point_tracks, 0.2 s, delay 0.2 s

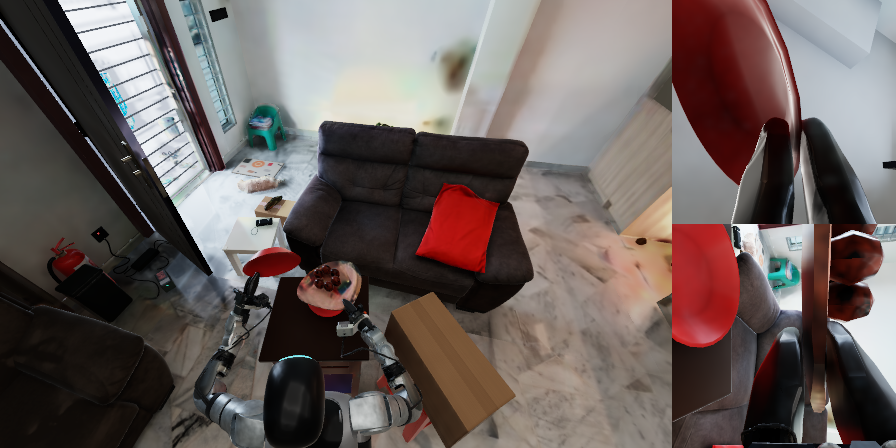R 33 284 966, -55 -48 68, -6 -79 -61, 11. L -261 165 867, 35 -93 8, -72 -22 66, 7. Camera 1808, -2 -70 -71
0: (366.0, 327.2, 0.884)
1: (345.4, 305.2, 0.976)
2: (345.0, 299.9, 0.957)
10: (241.8, 310.3, 0.858)
11: (253.5, 273.5, 0.876)
12: (257.8, 276.3, 0.858)

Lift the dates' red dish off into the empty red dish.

0: (380.6, 346.1, 0.902)
1: (368.4, 317.2, 1.000)
2: (368.6, 314.1, 0.988)
10: (259.3, 310.6, 0.888)
11: (272.8, 276.7, 0.944)
12: (275.1, 276.7, 0.928)
